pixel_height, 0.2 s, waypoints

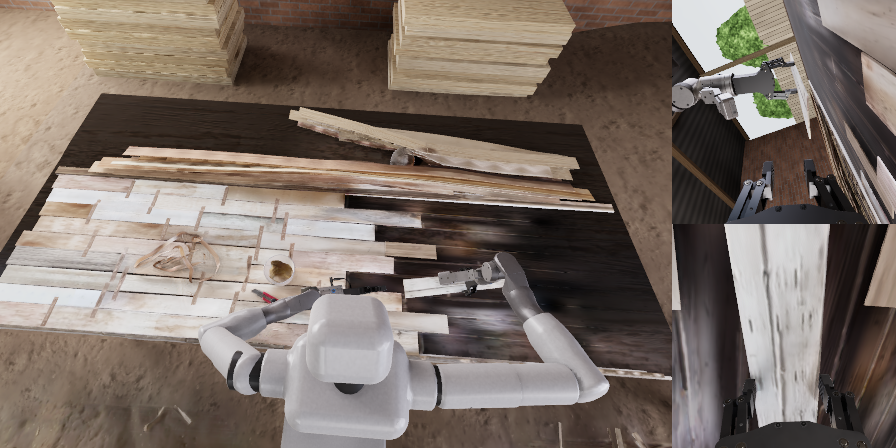R 495 1163 453, -3 97 24, -11 -24 96, 59. L 189 1138 417, 99 0 14, -5 95 30, 30. Camera 1256, 2 86 51, 100 -2 0

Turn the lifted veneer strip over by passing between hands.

R467278125507497500489 L395286119500500500500
